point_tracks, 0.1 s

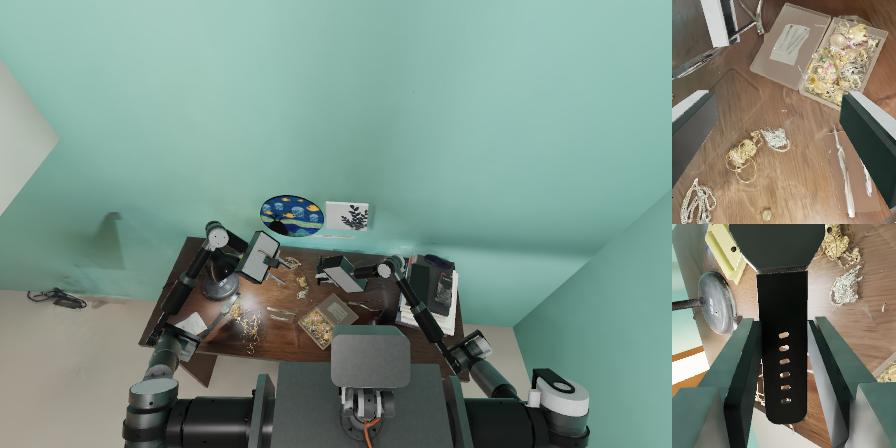R -56 199 1262, -72 19 67, 60 65 46, 17. L -177 172 1182, 63 54 56, -33 84 -43, 50. Camera 1281, 3 -62 -79
0: (344.9, 275.1, 1.182)
1: (317.7, 275.2, 1.253)
2: (323.9, 281.1, 1.270)
10: (258.2, 257.3, 1.114)
11: (280.5, 283.4, 1.167)
12: (288.6, 264.9, 1.197)

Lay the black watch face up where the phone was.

0: (340.1, 273.8, 1.203)
1: (318.8, 278.1, 1.289)
2: (323.0, 279.9, 1.298)
10: (257.1, 253.1, 1.112)
11: (275.9, 282.5, 1.159)
12: (284.8, 265.3, 1.197)
